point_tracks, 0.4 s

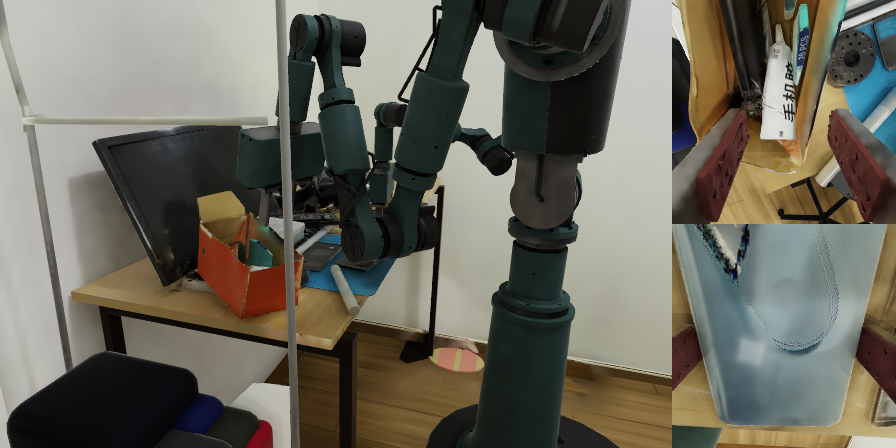R 120 -8 1258, 0 95 30, 24 -29 93, 77. L -98 -16 774, -19 87 46, 66 -23 71, 38. Camera 381, 0 -95 -30
0: (382.7, 176.3, 1.222)
1: (378.5, 226.4, 1.213)
2: (384.2, 216.0, 1.303)
10: (286.5, 144.4, 0.719)
11: (288.8, 210.3, 0.795)
12: (261.7, 217.9, 0.753)

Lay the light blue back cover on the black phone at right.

0: (383.5, 169.2, 1.219)
1: (379.5, 218.8, 1.216)
2: (384.7, 209.8, 1.295)
10: (286.4, 144.3, 0.719)
11: (288.6, 210.2, 0.794)
12: (261.8, 217.8, 0.753)
